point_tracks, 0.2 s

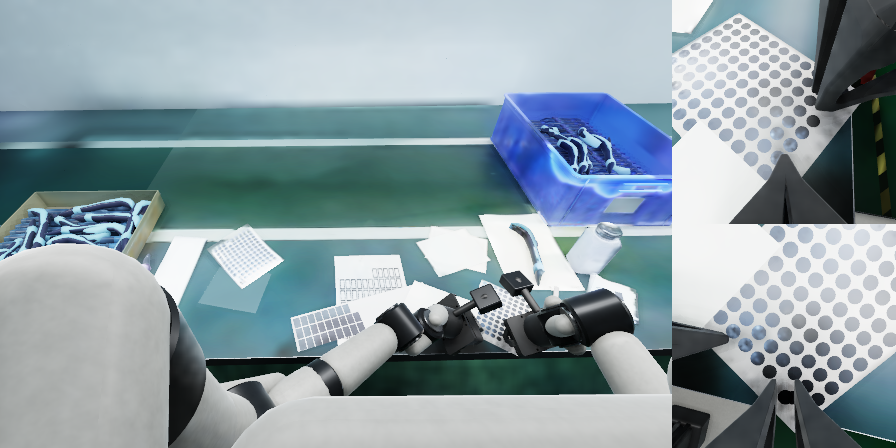R 351 228 668, -10 44 89, 96 -18 20, 11. L 295 221 691, 81 31 50, 17 69 -70, 0. Base. Camera 653, -1 -72 -70
0: (550.6, 327.2, 0.561)
1: (503.8, 339.1, 0.665)
2: (517.1, 335.3, 0.671)
10: (440.3, 320.4, 0.631)
11: (480.0, 334.4, 0.684)
12: (475.5, 325.6, 0.698)
base: (0.000, 0.000, 0.000)

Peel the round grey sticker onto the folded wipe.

0: (554.1, 325.7, 0.558)
1: (508.0, 337.5, 0.662)
2: (519.2, 334.3, 0.667)
10: (439.4, 321.5, 0.631)
11: (478.3, 335.8, 0.686)
12: (473.8, 327.0, 0.700)
